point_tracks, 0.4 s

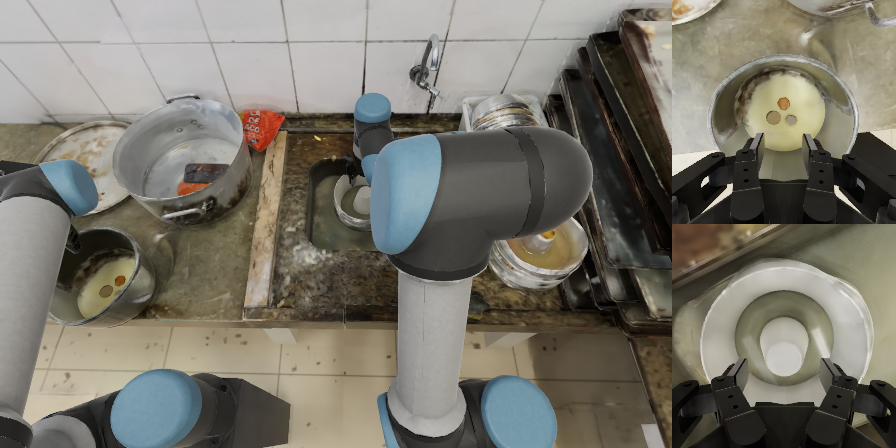R 82 -102 1043, 2 48 88, 89 39 -23, 65. L -533 39 743, 3 47 88, 99 13 -10, 36. Camera 885, -2 -48 -88
0: (368.3, 158.9, 0.938)
1: (351.8, 181.0, 1.053)
2: (380.0, 192.3, 1.033)
10: (15.7, 213.2, 0.638)
11: (75.9, 245.9, 0.740)
12: (49.8, 241.9, 0.746)

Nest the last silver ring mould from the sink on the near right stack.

0: (366.9, 169.1, 0.973)
1: (351.2, 189.4, 1.088)
2: (378.4, 200.5, 1.068)
10: (15.8, 213.2, 0.638)
11: (76.0, 246.0, 0.741)
12: (49.9, 242.0, 0.746)
